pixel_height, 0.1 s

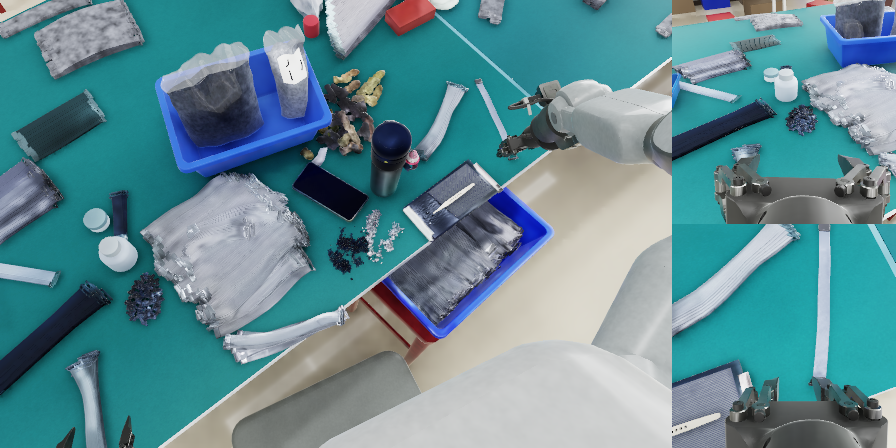R 400 1007 619, -11 95 29, 94 1 33, 40. L -380 870 22, -15 58 80, 98 -2 19, 89. Camera 1051, 0 92 40, 100 0 0

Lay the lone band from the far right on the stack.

R515146041501508499501
